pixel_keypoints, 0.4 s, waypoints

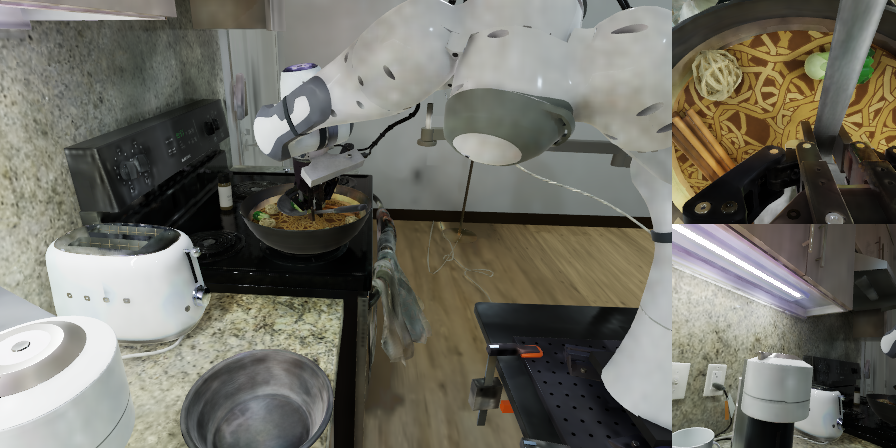R -50 -25 989, 5 79 61, -82 38 -42, 19. Camera 491, 0 -91 -41

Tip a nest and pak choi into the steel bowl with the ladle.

R474392497486455492482462496
